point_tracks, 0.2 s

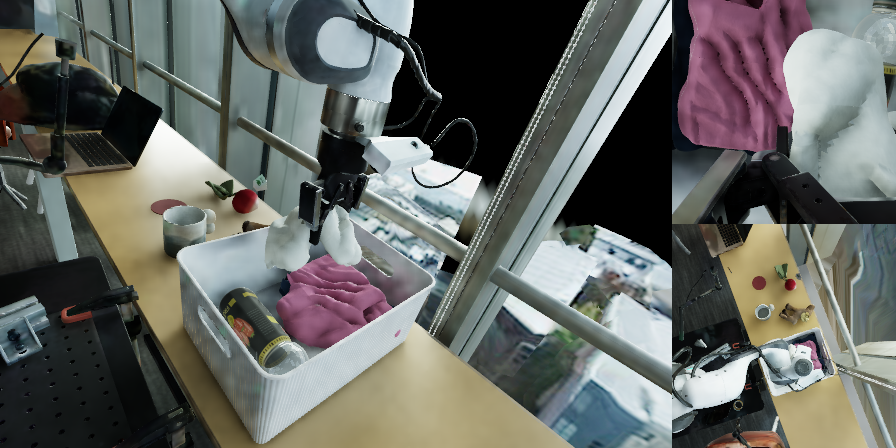R -17 14 545, -22 87 45, -58 25 -77, 60. Camera 512, 21 -85 -48
0: (342.3, 162.8, 0.491)
1: (339.4, 226.4, 0.576)
2: (309.5, 239.6, 0.514)

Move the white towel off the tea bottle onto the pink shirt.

0: (368.4, 158.0, 0.517)
1: (356.2, 221.8, 0.587)
2: (341.9, 227.1, 0.557)
